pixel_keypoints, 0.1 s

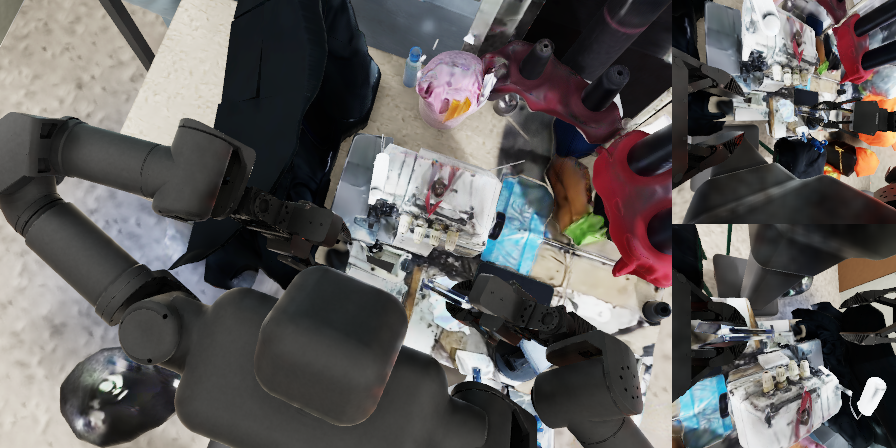R 212 131 1056, -50 -8 86, 45 -88 17, 22. L 4 54 1036, 58 37 73, -34 92 -19, 55. Camera 1228, 0 -20 -98

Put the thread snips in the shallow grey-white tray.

R704661491648641494656621492 L455507495493575495507513495
